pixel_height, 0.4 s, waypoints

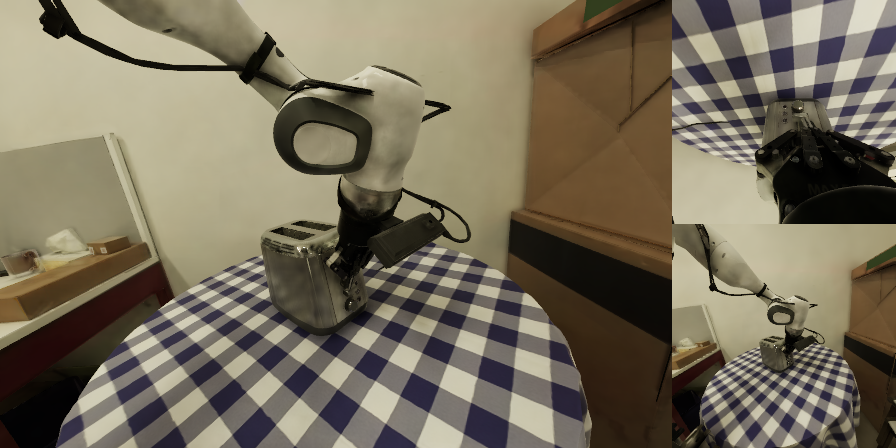R -13 233 415, -28 92 29, -74 -2 -67, 0. Camera 336, -4 27 96, 99 14 0

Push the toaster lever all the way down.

R352292080499500497501
